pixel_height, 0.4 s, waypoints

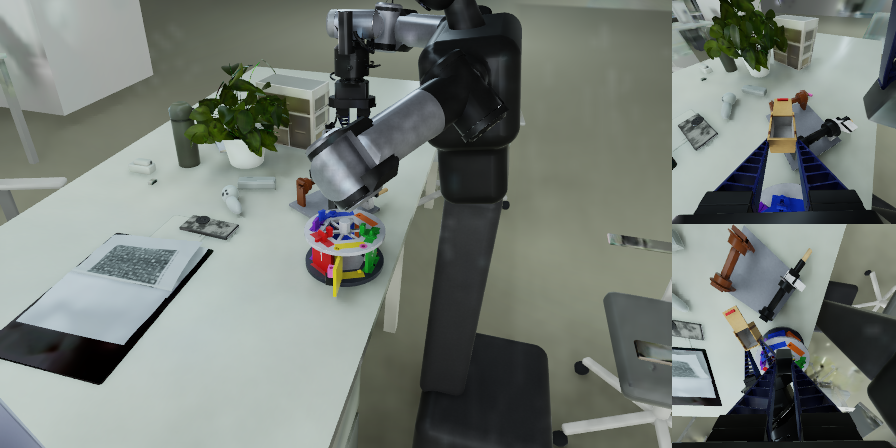R 46 538 1264, 3 100 -6, 99 -3 -13, 23. L -27 639 1244, -26 45 86, 96 0 29, 39. Camera 834, 0 54 84, 100 0 0

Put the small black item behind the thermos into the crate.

R326149257495456503484 L326175195500500500486
